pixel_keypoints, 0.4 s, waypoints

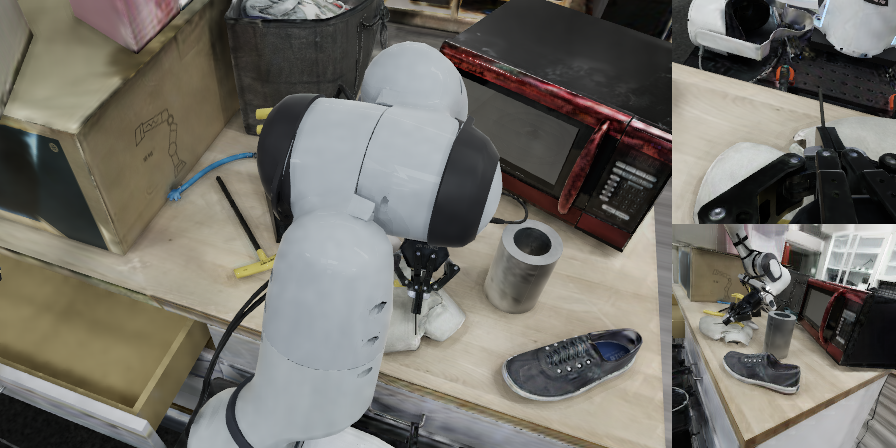R 138 142 907, -15 99 -8, -99 -15 -2, 2. Camera 854, -1 -66 -76

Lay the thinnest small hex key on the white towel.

R593526510589628509580627509
